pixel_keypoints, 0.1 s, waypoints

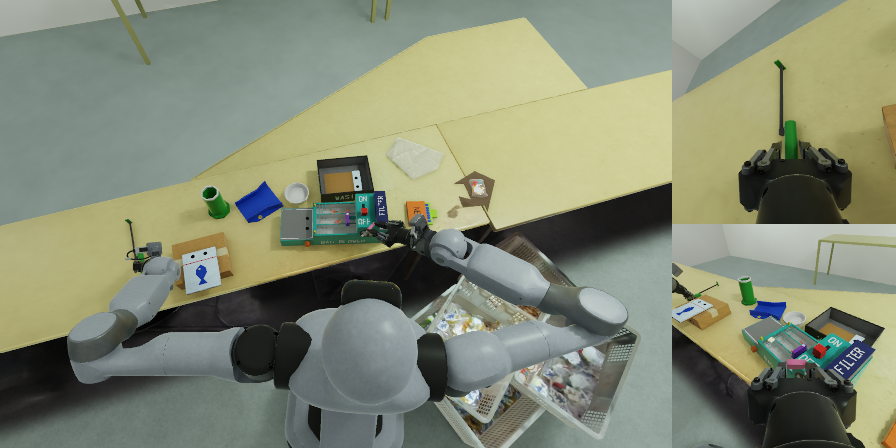R 120 11 1179, -62 -19 76, 65 -67 36, 30. L -721 143 1315, -63 -2 78, 78 -5 63, 29. Camera 1249, 0 -46 -89

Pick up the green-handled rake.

R563516500534508505537502495 L315562501311556494304557508
